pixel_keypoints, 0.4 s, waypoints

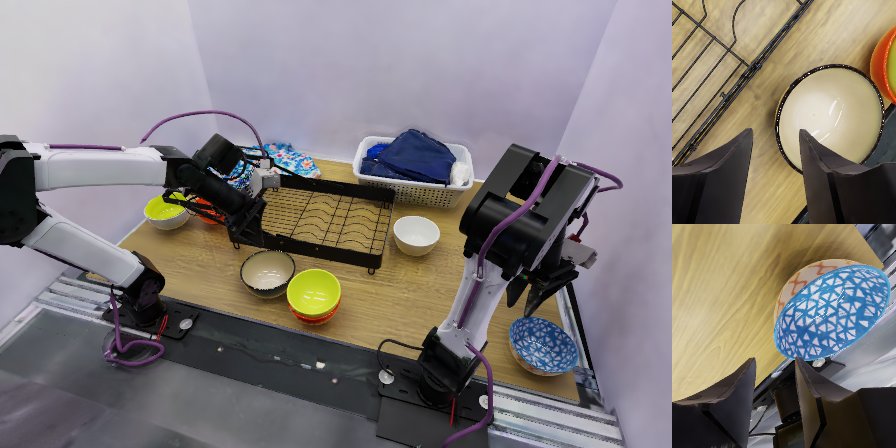R 365 159 684, 11 90 43, 42 35 -84, 33. L -180 30 814, 65 49 58, 43 39 -81, 39. Camera 652, 0 -76 -65

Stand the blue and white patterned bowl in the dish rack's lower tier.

R690566522670630521696656514 L380479500427526504420512497
